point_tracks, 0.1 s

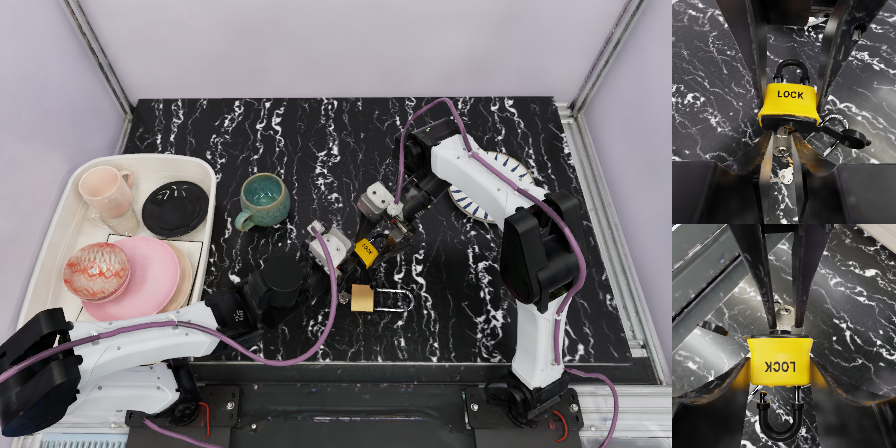R 56 47 886, -71 69 15, -63 -71 33, 47. L 20 65 870, 70 -46 55, 68 66 -32, 18. Camera 962, -2 -51 -86
0: (416.3, 203.2, 0.868)
1: (379.5, 264.0, 0.875)
2: (355.2, 236.8, 0.897)
10: (296.3, 297.9, 0.804)
11: (354.8, 268.2, 0.864)
12: (339.9, 253.6, 0.876)

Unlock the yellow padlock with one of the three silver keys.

0: (418.8, 202.9, 0.871)
1: (372.9, 253.4, 0.886)
2: (364.7, 243.7, 0.894)
10: (297.0, 294.1, 0.811)
11: (352.7, 263.1, 0.872)
12: (345.0, 255.3, 0.879)
